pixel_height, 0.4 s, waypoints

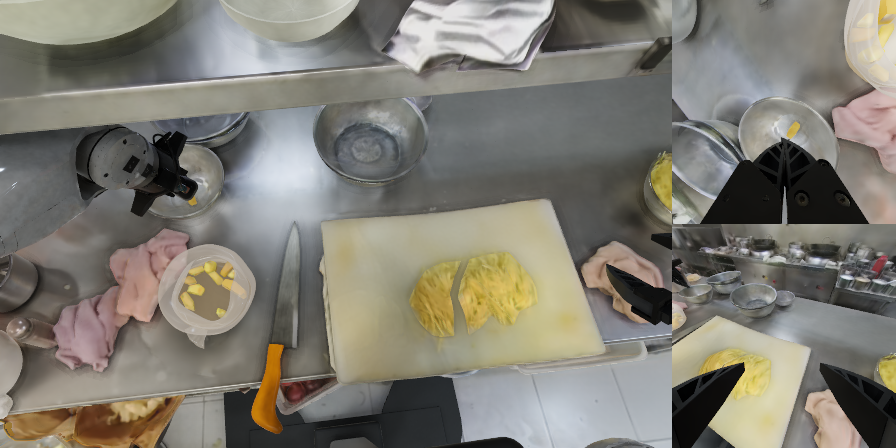R 420 546 199, -40 58 71, 87 -1 50, 89. L -284 664 387, 5 94 33, -46 32 -83, 0. Camera 773, 0 91 42, 100 0 0

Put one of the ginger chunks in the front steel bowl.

L188200112500500500526
